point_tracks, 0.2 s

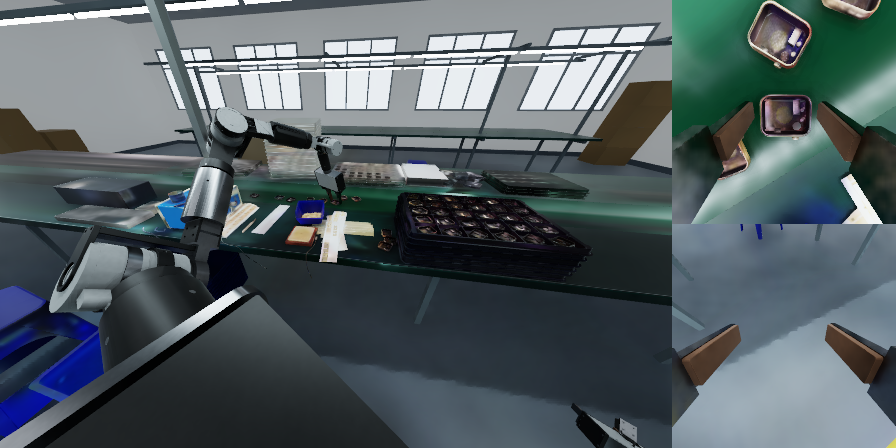R 757 572 547, 47 21 86, 78 36 -51, 74. L -2 -122 955, 22 68 70, 72 37 -58, 56. Base. Head 40 33. Camera 437, 0 -84 -55
0: (633.0, 455.6, 0.444)
1: (573.1, 406.7, 0.571)
2: (621.3, 435.6, 0.523)
10: (330.0, 180.1, 0.871)
11: (341.2, 202.3, 0.932)
12: (330.4, 197.8, 0.977)
base: (0.000, 0.000, 0.000)
head: (0.698, 0.575)

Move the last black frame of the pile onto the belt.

0: (632.8, 455.4, 0.444)
1: (573.0, 406.6, 0.571)
2: (621.1, 435.5, 0.523)
10: (329.8, 179.7, 0.870)
11: (340.8, 201.9, 0.932)
12: (330.3, 197.5, 0.975)
base: (0.000, 0.000, -0.001)
head: (0.695, 0.574)
